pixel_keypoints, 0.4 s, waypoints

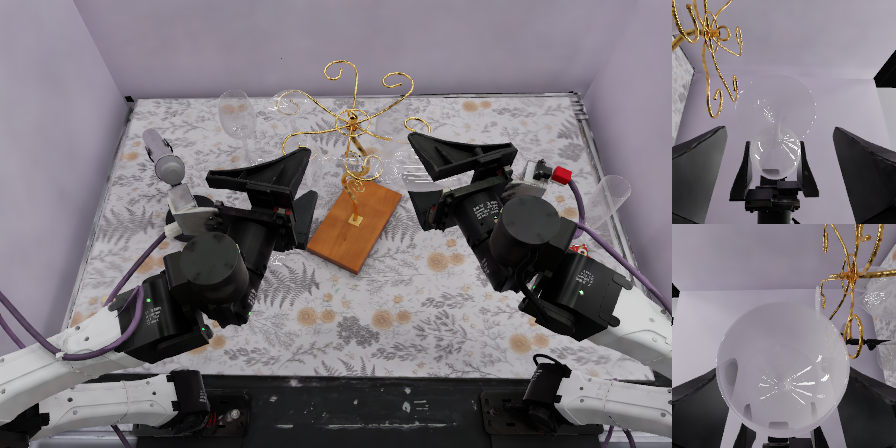R 107 -84 652, -32 -80 50, 2 52 85, 76. L -44 -58 635, 23 -84 49, -6 -52 -85, 89. Camera 934, -3 -52 -86

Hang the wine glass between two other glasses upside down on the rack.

R623516500585373510579432491 L445521529464359526472441529
